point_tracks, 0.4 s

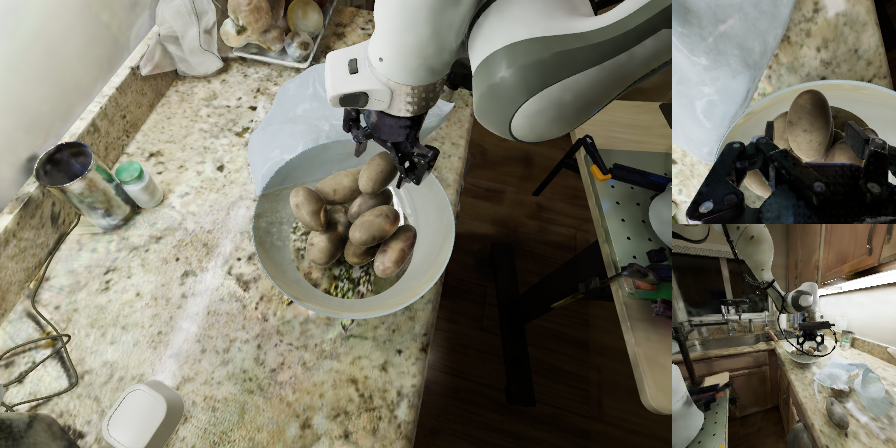R 69 -87 587, -4 41 91, 74 63 -25, 78. Camera 585, -1 -46 -89
0: (394.4, 116.1, 0.478)
1: (356.6, 149.6, 0.599)
2: (404.9, 186.8, 0.575)

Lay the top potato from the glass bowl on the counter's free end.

0: (392.7, 123.2, 0.488)
1: (355.8, 154.9, 0.610)
2: (403.4, 191.7, 0.585)
